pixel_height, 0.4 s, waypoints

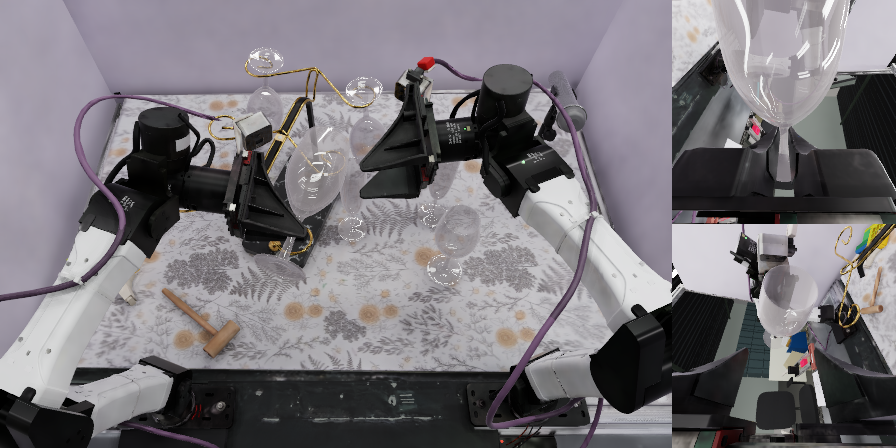R 30 537 402, -100 5 -8, 2 97 24, 91. L -62 548 329, 99 13 -10, 11 -98 -13, 11. Camera 940, -2 85 52, 100 2 0

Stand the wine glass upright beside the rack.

R366175405497499499501 L303222390514495498489
